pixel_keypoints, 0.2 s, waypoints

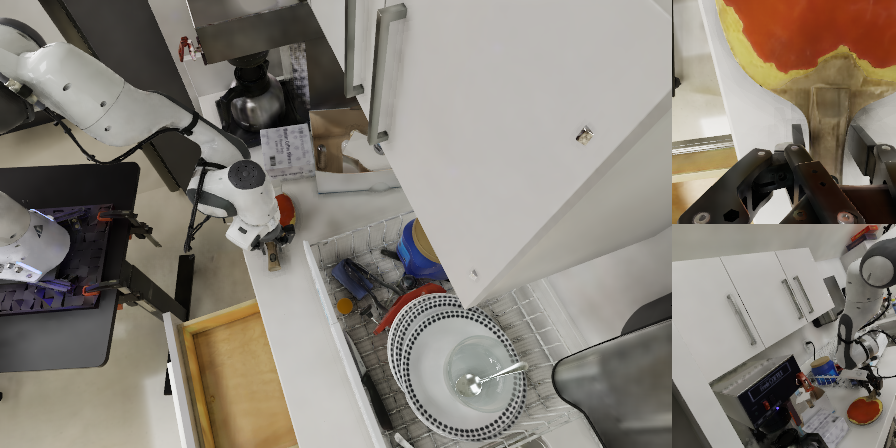R -169 64 1136, 1 46 89, 98 -18 9, 40. Camera 1071, -1 -45 -89

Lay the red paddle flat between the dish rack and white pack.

R429511511431541512439540509
